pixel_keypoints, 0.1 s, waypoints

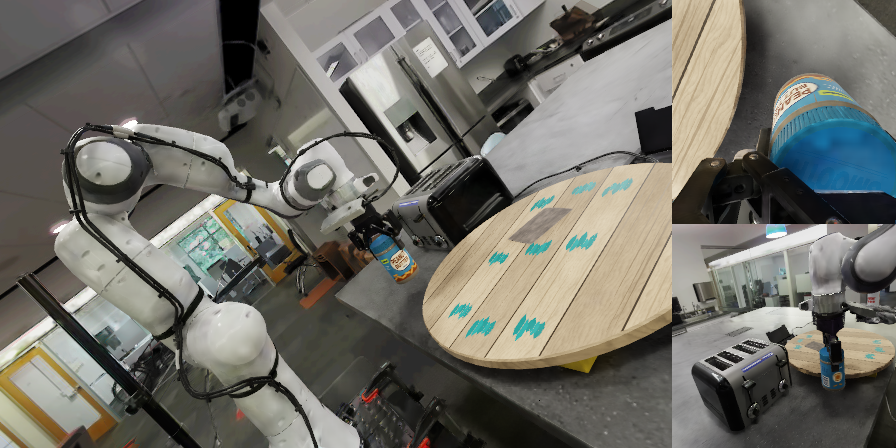R 141 74 909, 60 79 14, -67 40 63, 76. Camera 432, -62 -77 -15

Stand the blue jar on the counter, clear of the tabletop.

R524510519559557533543566506
